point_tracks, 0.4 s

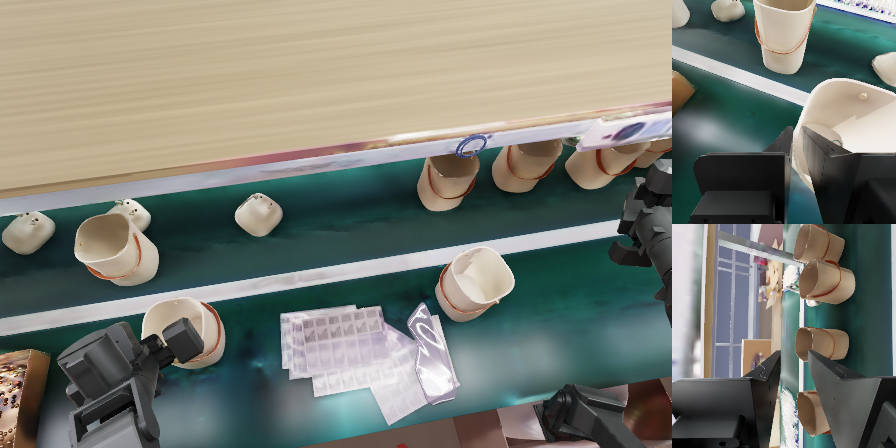R 490 -56 630, 22 -65 73, 9 76 64, 25. L -323 205 654, -33 -17 93, 85 -47 22, 6. Camera 822, 0 -47 -88
0: (666.4, 239.1, 0.542)
1: (642.2, 177.9, 0.615)
2: (630.8, 200.6, 0.644)
10: (134.8, 384.4, 0.543)
11: (152.7, 340.8, 0.657)
12: (138.0, 349.1, 0.651)

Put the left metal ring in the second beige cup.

0: (666.5, 239.1, 0.542)
1: (642.2, 177.9, 0.615)
2: (630.9, 200.5, 0.644)
10: (135.2, 384.9, 0.545)
11: (151.6, 342.5, 0.658)
12: (140.3, 348.8, 0.654)
